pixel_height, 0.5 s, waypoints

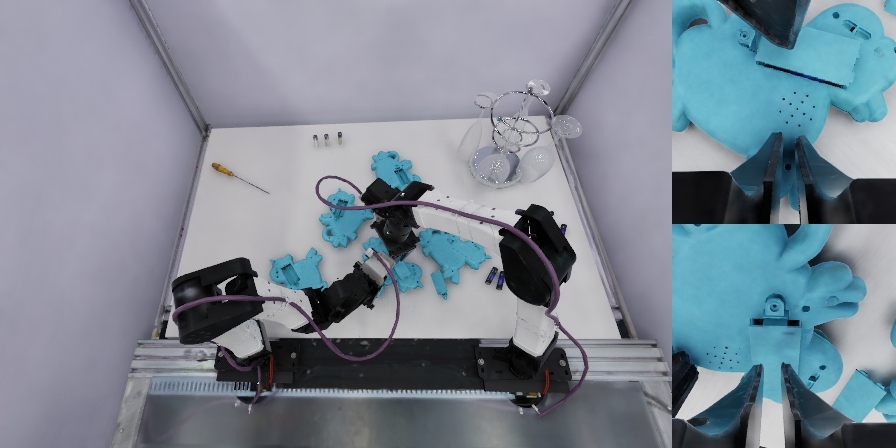R 97 867 387, -8 99 13, 89 2 45, 11. L 53 889 336, 64 42 64, 70 1 -71, 8. Camera 934, -6 87 49, 100 6 0

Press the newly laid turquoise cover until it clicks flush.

R398262040493501494498 L373285021495501511501
